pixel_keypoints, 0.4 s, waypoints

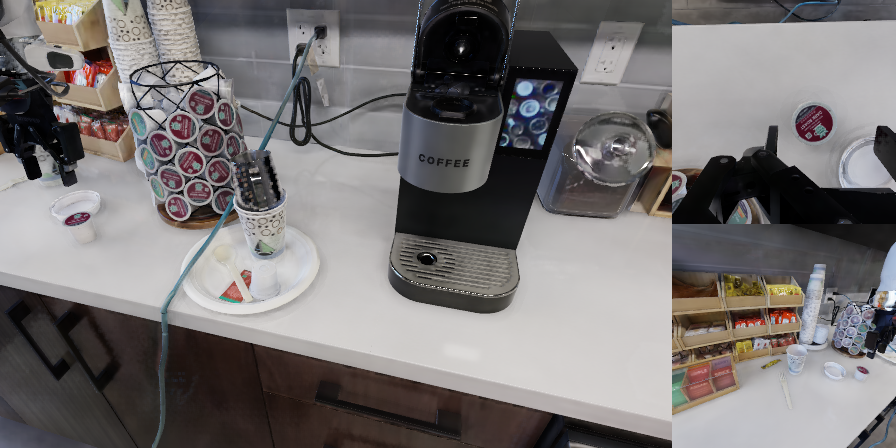R -472 -75 665, -4 88 47, -96 -17 24, 72. Camera 471, -1 -80 -60

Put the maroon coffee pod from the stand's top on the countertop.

R183318471232435480189423478
